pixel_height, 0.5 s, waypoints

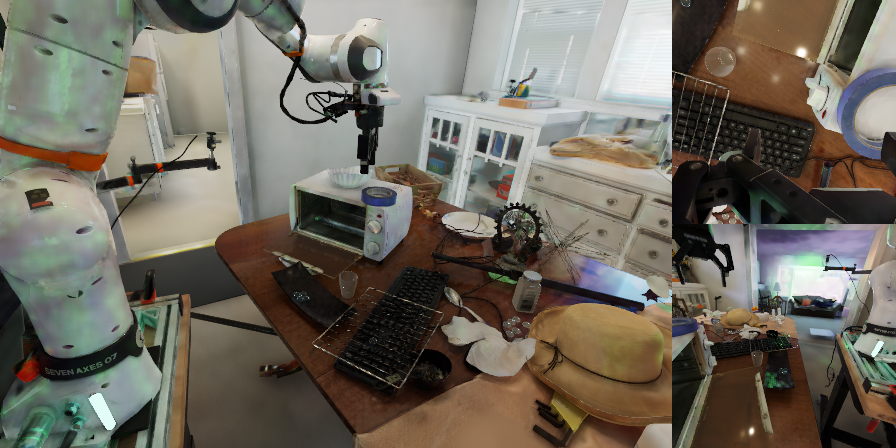R 90 270 886, 2 100 -1, 28 1 96, 88. Camera 593, 1 44 90, 100 -1 0

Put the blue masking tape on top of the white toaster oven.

R366171322502500502501
